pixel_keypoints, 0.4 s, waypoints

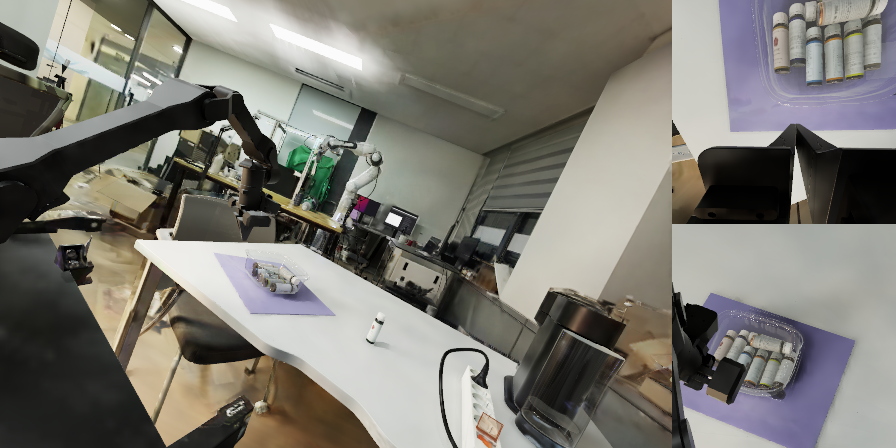R -254 34 754, -22 94 25, 55 33 -77, 0. Camera 305, 39 -92 -9

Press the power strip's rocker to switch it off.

R463494465459551487461557485
